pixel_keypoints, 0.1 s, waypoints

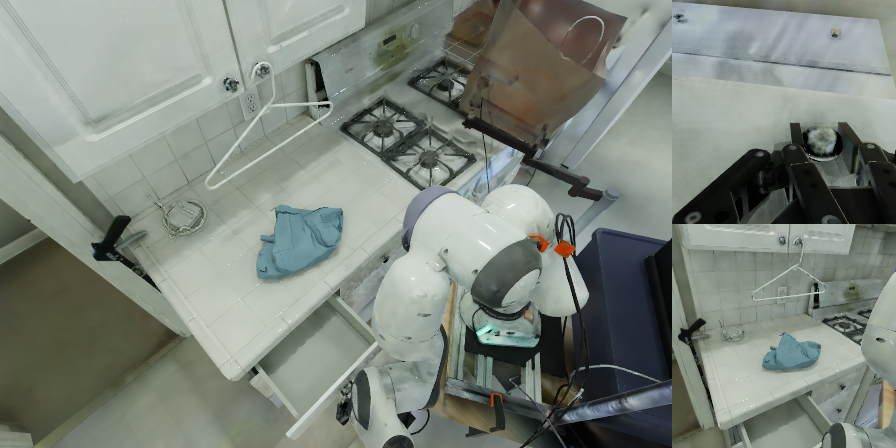R 37 463 1001, -23 10 97, -70 67 -24, 31. Camera 955, 0 -55 -84

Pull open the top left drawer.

R547810466534776467530784474
